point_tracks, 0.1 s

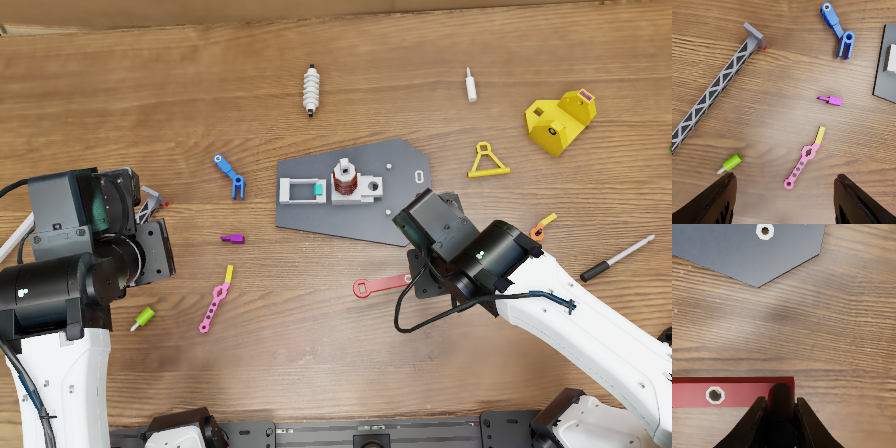R 145 61 804, -1 7 100, 98 -19 2, 15. L -240 28 701, -5 -12 99, 98 -19 2, 50. Camera 900, -4 -33 -94
0: (455.9, 267.2, 0.685)
1: (425.5, 269.0, 0.804)
2: (449.4, 264.3, 0.805)
10: (109.4, 264.4, 0.582)
11: (171.2, 240.9, 0.702)
12: (115.6, 251.4, 0.700)

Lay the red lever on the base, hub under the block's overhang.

0: (464.3, 232.4, 0.681)
1: (434.7, 239.1, 0.800)
2: (448.1, 235.6, 0.802)
10: (109.4, 264.4, 0.582)
11: (171.3, 240.9, 0.702)
12: (115.6, 251.5, 0.700)
